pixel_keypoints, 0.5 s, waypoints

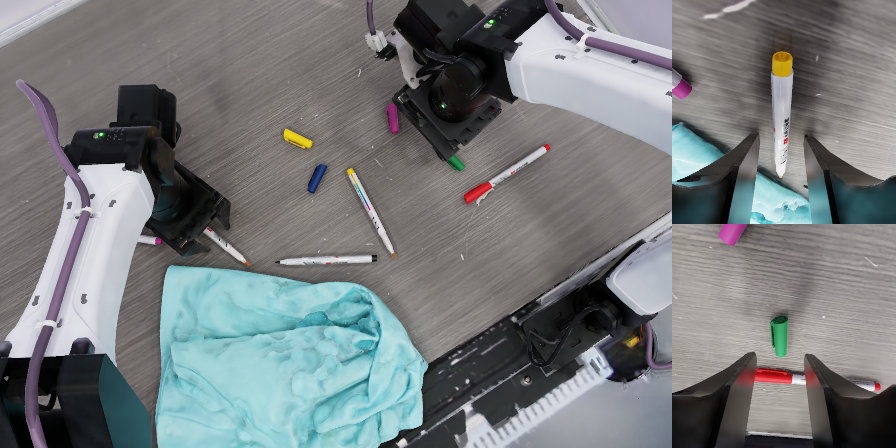R 151 -109 743, -8 9 99, 73 -67 12, 38. L -169 11 758, 1 21 98, 62 -77 16, 35. Camera 759, 0 -19 -98

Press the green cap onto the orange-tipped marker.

R644336500596398500630351501 L352484504390490504361541503
